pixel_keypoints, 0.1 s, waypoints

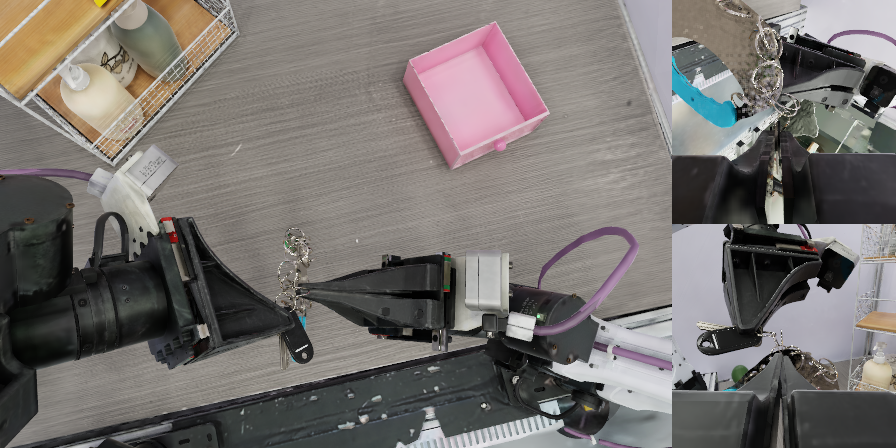R -18 58 437, -86 -17 -47, 8 -97 21, 2. L -53 75 410, 77 -13 63, 54 -41 -74, 4. Camera 764, 0 -18 -98

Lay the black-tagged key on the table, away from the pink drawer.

R586619497479613499481583497 L280689533439625502432635497
